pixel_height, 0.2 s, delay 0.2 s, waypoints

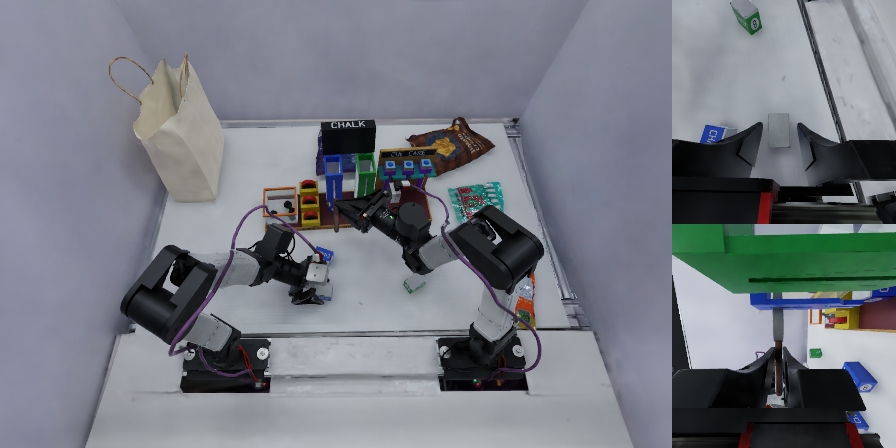R 8 781 499, -76 0 65, -1 100 -1, 12. L -37 918 325, 86 49 -16, -18 0 -98, 54. Camera 954, 0 87 49, 100 0 0

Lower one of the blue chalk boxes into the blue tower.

R341205173500499500488 L323290032501498502501
